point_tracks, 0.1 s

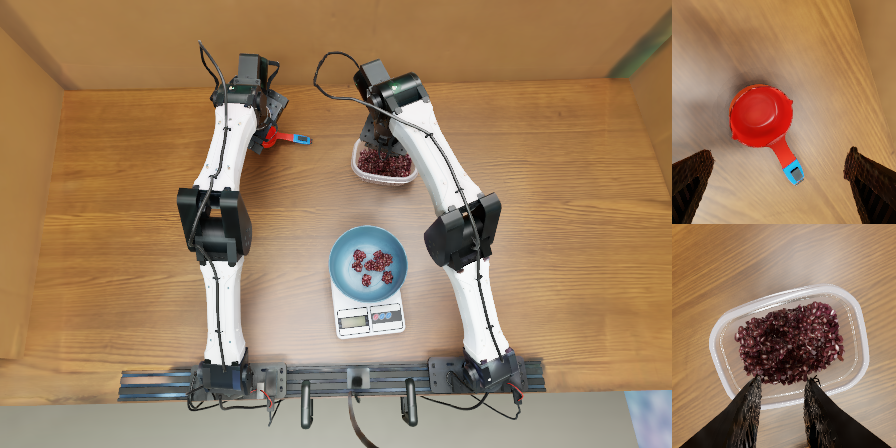R 111 -176 876, 9 12 99, 92 37 -13, 27. L -173 -243 950, -2 -8 100, 48 -87 -6, 91. Camera 903, -1 -34 -94
0: (387.3, 126.5, 0.758)
1: (375.4, 142.6, 0.880)
2: (395.1, 149.8, 0.873)
10: (256.2, 115.0, 0.831)
11: (276.1, 104.7, 0.947)
12: (254.8, 145.0, 0.954)

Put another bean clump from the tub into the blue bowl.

0: (390.4, 124.4, 0.758)
1: (379.7, 139.8, 0.880)
2: (398.7, 147.0, 0.873)
10: (254.8, 115.5, 0.836)
11: (274.9, 105.5, 0.953)
12: (254.4, 146.0, 0.959)
